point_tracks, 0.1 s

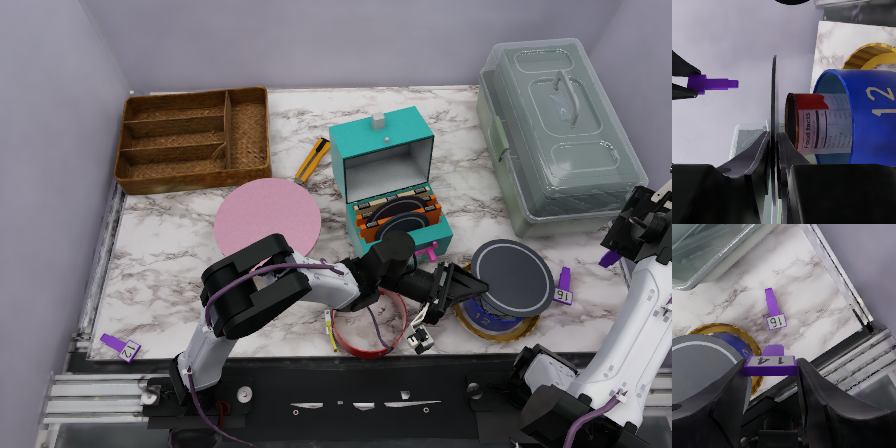R 468 31 772, 36 -10 93, 84 46 -27, 37. L 256 122 865, 92 37 -10, -12 53 84, 3. Camera 956, -1 -48 -88
0: (644.4, 255.5, 0.660)
1: (608.8, 234.8, 0.780)
2: (644.8, 251.8, 0.764)
10: (415.6, 266.0, 0.877)
11: (475.6, 294.1, 0.875)
12: (480.4, 288.9, 0.855)

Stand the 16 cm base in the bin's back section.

0: (644.5, 255.4, 0.660)
1: (620.5, 240.2, 0.774)
2: (633.0, 246.1, 0.769)
10: (417.1, 257.9, 0.853)
11: (478.9, 286.6, 0.850)
12: (483.5, 281.4, 0.834)
